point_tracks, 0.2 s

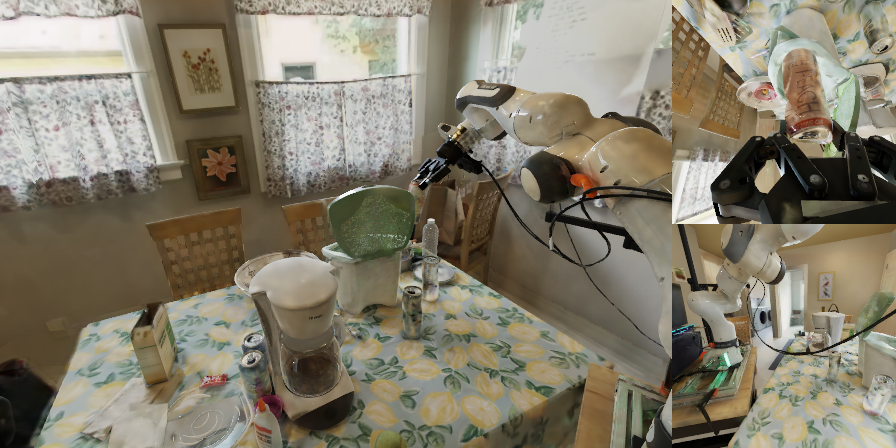R 274 -130 1078, -69 71 17, 14 36 -92, 56. Camera 702, -6 -92 -38
0: (445.8, 158.0, 1.058)
1: (414.7, 182.1, 1.113)
2: (423.2, 187.7, 1.043)

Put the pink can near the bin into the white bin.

0: (432.6, 164.4, 1.072)
1: (401.6, 186.1, 1.130)
2: (407.4, 191.7, 1.061)
